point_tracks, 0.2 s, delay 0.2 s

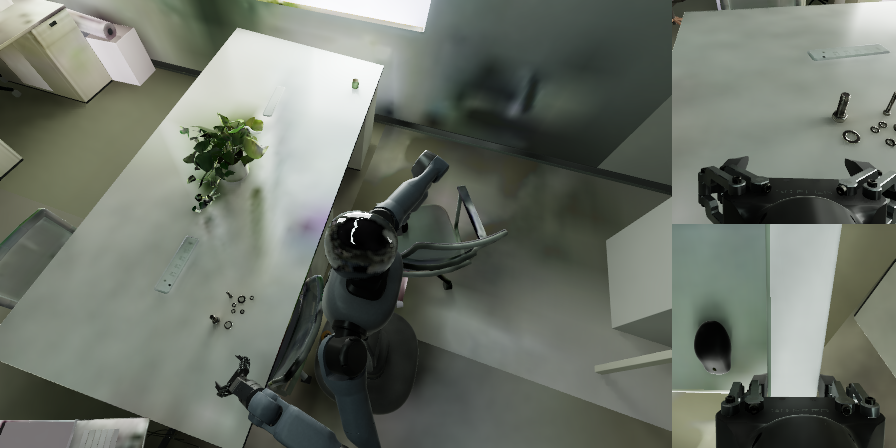R 277 -1 1834, -6 12 99, -99 14 -8, 50. L -409 534 1213, -65 -7 76, 55 -73 41, 103. Camera 1448, 0 -52 -86
0: (390.3, 221.0, 1.715)
1: (391.6, 223.0, 1.837)
2: (379.3, 224.7, 1.832)
10: (239.6, 382.4, 1.122)
11: (237.0, 353.5, 1.238)
12: (214.0, 383.7, 1.188)

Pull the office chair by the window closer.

0: (392.8, 222.4, 1.710)
1: (392.9, 224.0, 1.832)
2: (381.7, 226.0, 1.825)
